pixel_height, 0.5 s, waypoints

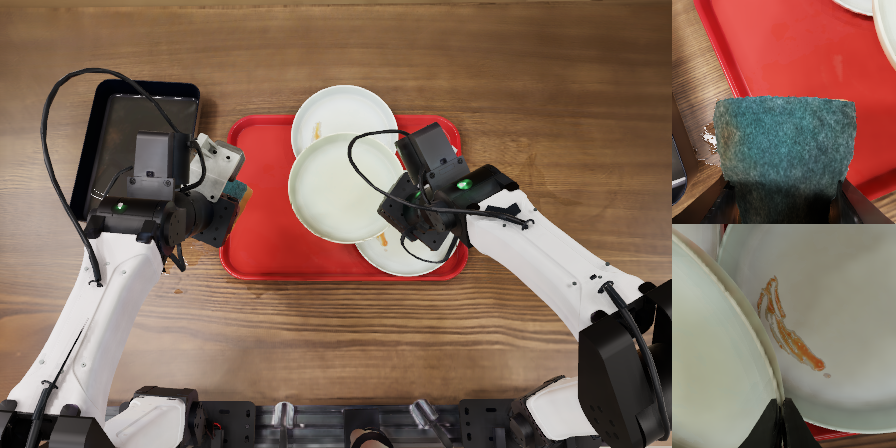R 87 815 276, -28 94 21, 77 35 -53, 3. L -173 770 279, 18 89 41, 92 -1 -40, 43. Camera 907, -1 95 31, 100 1 0

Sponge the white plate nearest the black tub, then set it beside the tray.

R526197082497483501497 L221207137500500500457
